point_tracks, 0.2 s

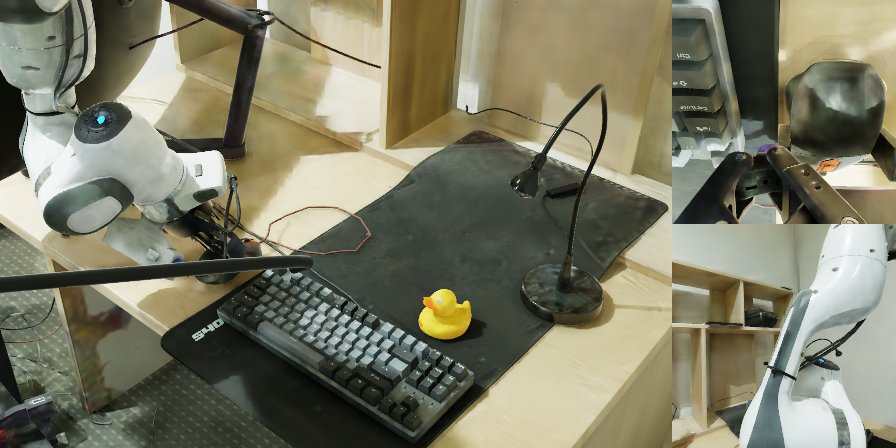R -170 46 1286, 33 49 80, -76 -37 54, 61. Camera 814, 0 -82 -57
0: (188.2, 214.4, 1.190)
1: (243.7, 264.0, 1.265)
2: (207.6, 243.6, 1.308)

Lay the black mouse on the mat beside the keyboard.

0: (183.9, 220.5, 1.204)
1: (229.4, 264.1, 1.289)
2: (211.2, 254.1, 1.311)
